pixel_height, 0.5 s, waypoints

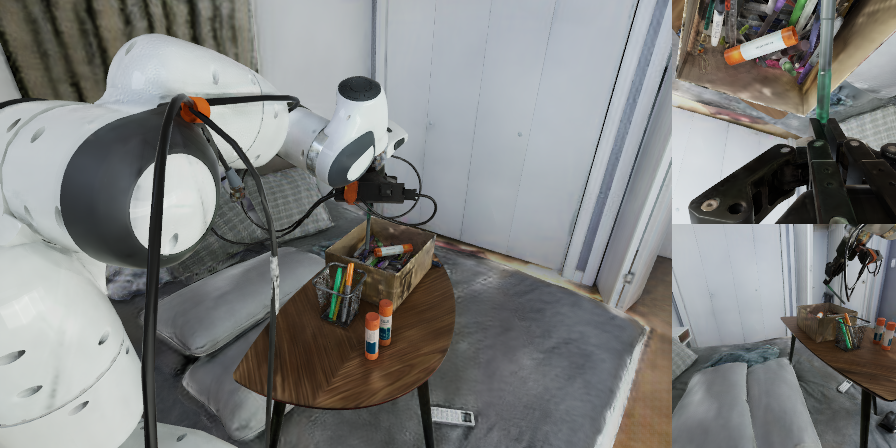R 72 367 815, 11 82 56, -99 3 15, 8. Camera 603, -1 47 88, 100 2 0

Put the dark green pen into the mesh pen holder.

R355216241524521495492
